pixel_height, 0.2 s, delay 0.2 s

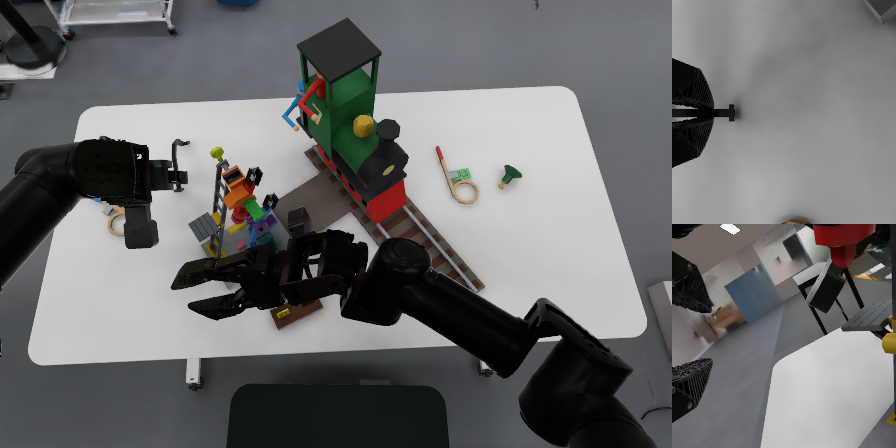R -246 665 158, -94 30 -13, 33 82 -47, 44. L -355 823 454, -2 89 45, -100 0 -4, 7. Camera 856, -1 92 39, 100 1 0

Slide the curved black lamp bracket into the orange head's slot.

R187293189515502493501 L172174061500501500493
